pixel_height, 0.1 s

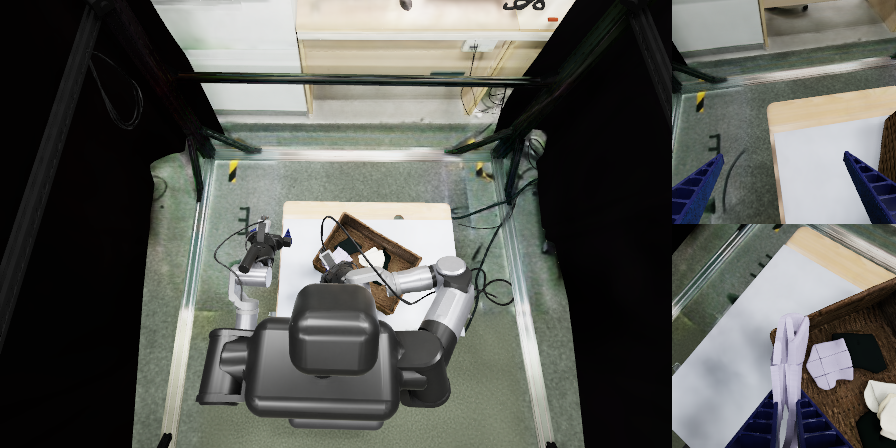R -40 1196 218, -39 81 43, 80 6 60, 15. L -254 1197 376, 12 60 79, 99 1 -15, 103. Camera 1432, -1 95 31, 100 1 0

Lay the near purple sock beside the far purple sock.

R328269235501499500485
